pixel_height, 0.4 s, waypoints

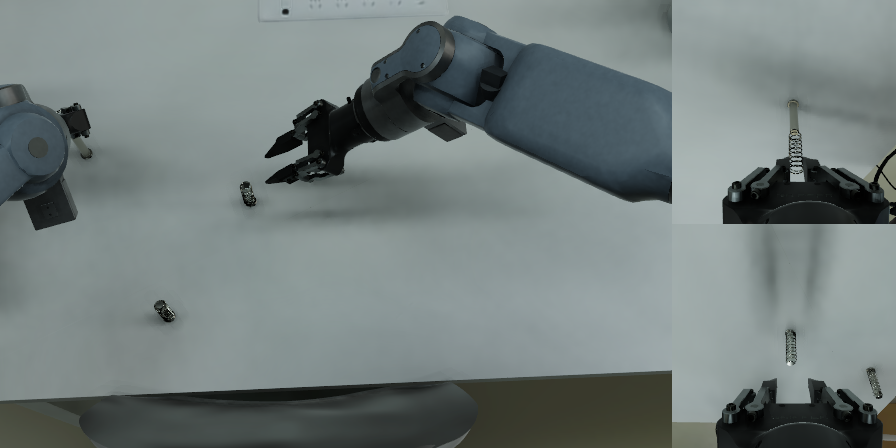R -81 858 419, -70 71 -3, 5 1 -100, 34. L -358 863 490, -19 80 57, -95 0 -30, 15. Camera 968, 0 93 37, 100 0 0

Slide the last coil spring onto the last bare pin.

R272167110500500500501 L065122099500500500485
